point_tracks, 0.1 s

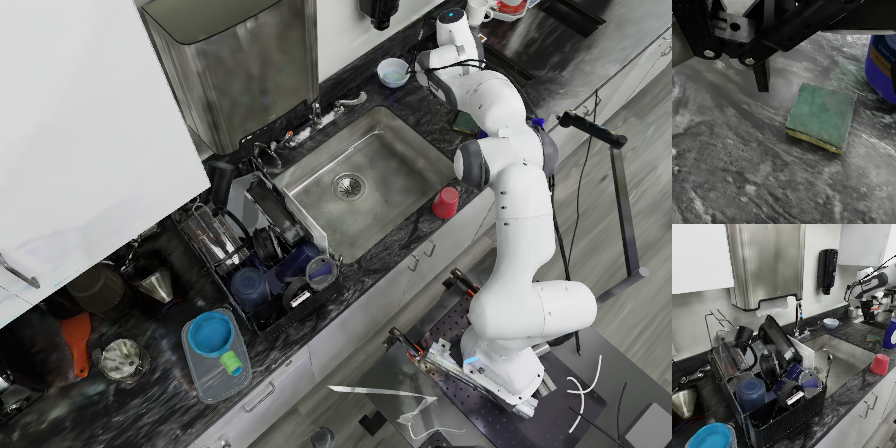R 402 -410 1604, 28 42 86, 0 90 -44, 87. Camera 1354, 0 -46 -89
0: (456.9, 73.0, 1.501)
1: (457.5, 85.6, 1.628)
2: (461.2, 111.3, 1.581)

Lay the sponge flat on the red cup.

0: (457.3, 73.9, 1.502)
1: (457.4, 88.0, 1.629)
2: (460.5, 113.0, 1.579)
